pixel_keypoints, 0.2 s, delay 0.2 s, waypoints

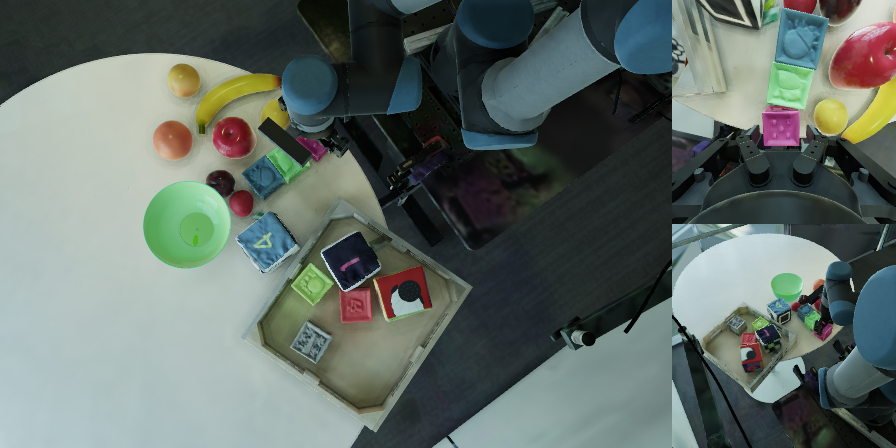R -37 -162 1170, 0 10 99, -76 -64 7, 73. Camera 1200, 0 -11 -99

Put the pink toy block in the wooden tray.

R478345519500395517461347517
